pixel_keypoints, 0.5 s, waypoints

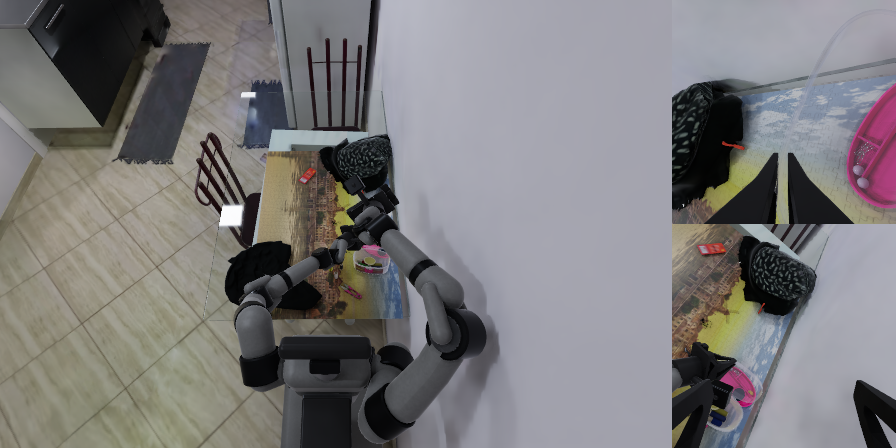R 102 -72 1049, 1 -39 92, 80 -55 -24, 89. L 111 21 1417, 67 -38 64, 30 92 23, 6. Camera 1352, 0 -51 -86

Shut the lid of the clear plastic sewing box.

R538486500520479500550448500 L503546505526518482524514481
